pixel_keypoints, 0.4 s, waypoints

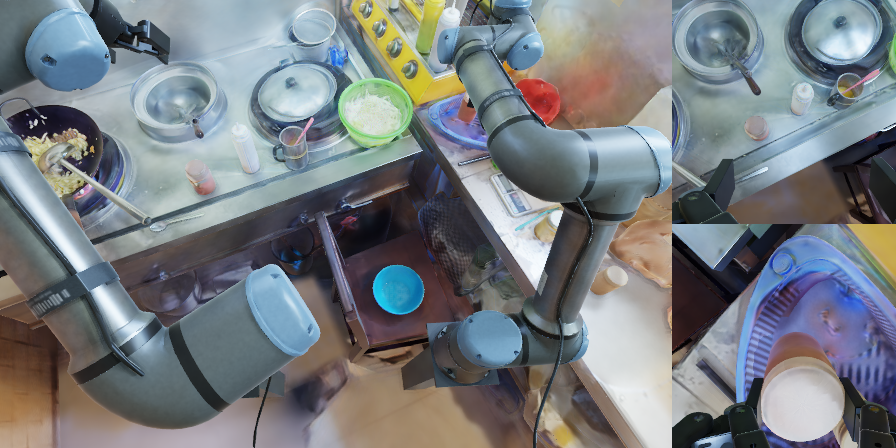R 412 -378 1132, 1 45 89, 38 -83 41, 52. L -341 -289 659, 3 -1 100, 100 3 -3, 88. Camera 999, -1 -46 -89

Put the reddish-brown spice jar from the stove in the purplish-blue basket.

R645280532632332537634321522 L261200500
